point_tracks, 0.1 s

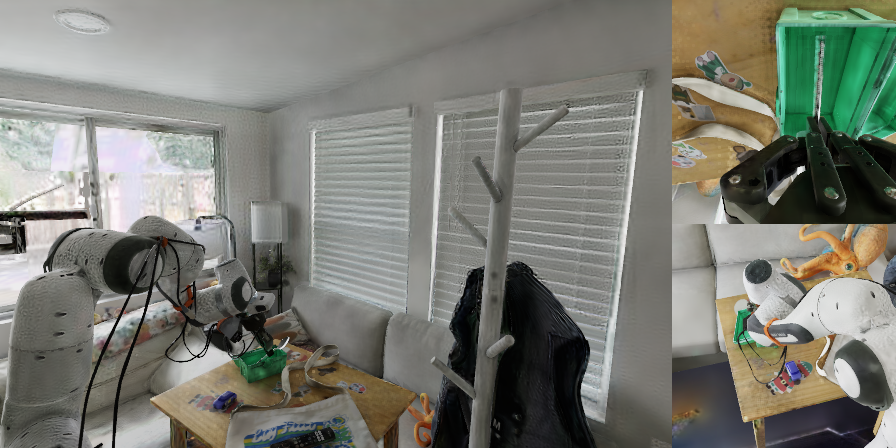R -219 420 1180, 32 89 32, -58 -9 81, 6. Camera 635, 2 -99 -12
0: (255.2, 322.7, 1.141)
1: (271.2, 353.5, 1.169)
2: (267.7, 350.5, 1.190)

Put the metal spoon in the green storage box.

0: (254.2, 327.7, 1.139)
1: (269.9, 357.6, 1.172)
2: (267.3, 355.1, 1.188)
